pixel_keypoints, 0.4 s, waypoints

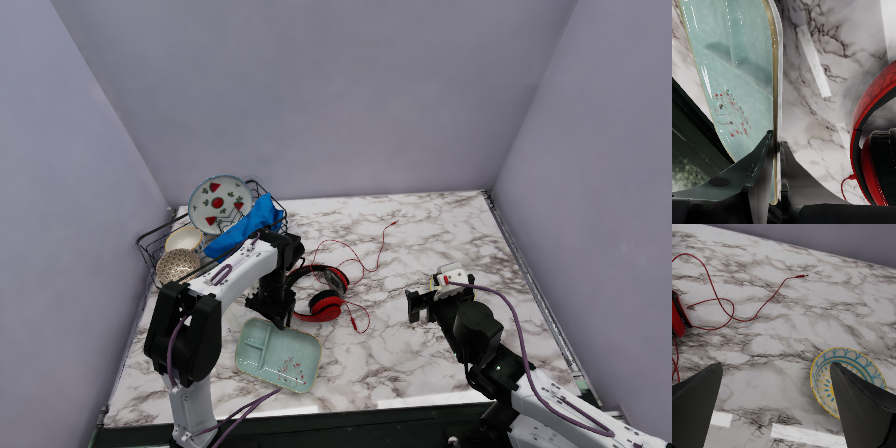R 209 143 789, -24 -64 73, 96 -28 6, 89. L -130 246 837, -16 79 59, 36 -51 78, 4. Camera 881, -2 -66 -75

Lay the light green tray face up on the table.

R616661500 L446605524446660497445668502
